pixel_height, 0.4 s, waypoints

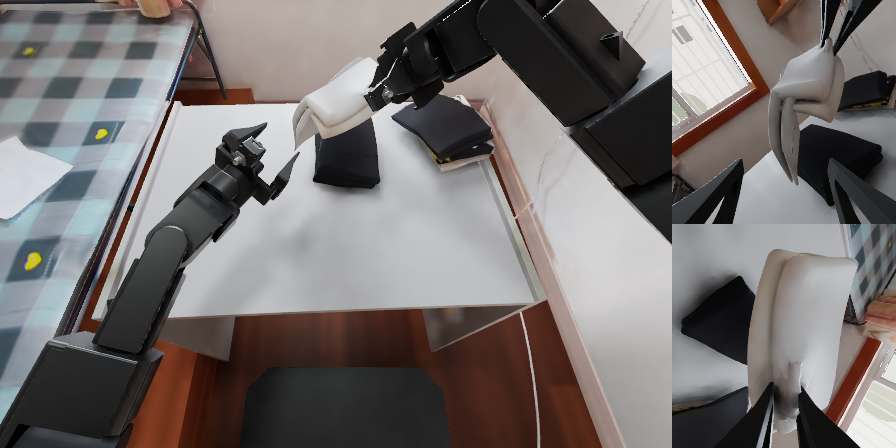R 69 317 442, -50 75 44, -57 -66 48, 16. L -97 363 367, 54 0 84, 74 47 -48, 67. Base. Camera 572, 0 86 50, 100 0 0

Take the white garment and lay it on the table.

R376090255500500500484 L278143209500500500501 B500500500
